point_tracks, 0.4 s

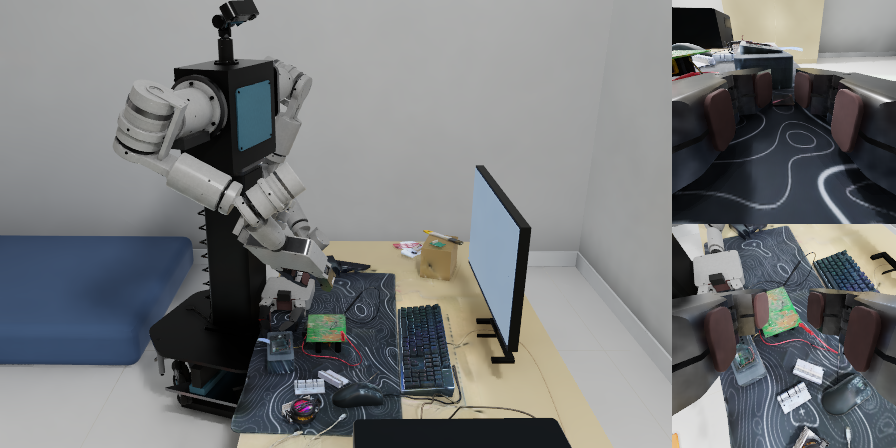R -50 148 1643, 28 39 88, 92 17 -36, 50. L -180 319 1879, -12 45 -89, -99 -1 13, 31. Camera 962, 0 -94 -34
0: (301.1, 266.8, 1.537)
1: (303.9, 279.7, 1.656)
2: (329.0, 285.2, 1.630)
10: (282.2, 310.3, 1.986)
11: (265.5, 333.3, 1.883)
12: (282.8, 334.0, 1.876)

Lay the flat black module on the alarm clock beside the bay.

0: (301.2, 266.7, 1.537)
1: (304.1, 279.6, 1.655)
2: (329.0, 285.1, 1.630)
10: (282.1, 310.6, 1.987)
11: (267.1, 333.4, 1.882)
12: (281.8, 333.9, 1.877)
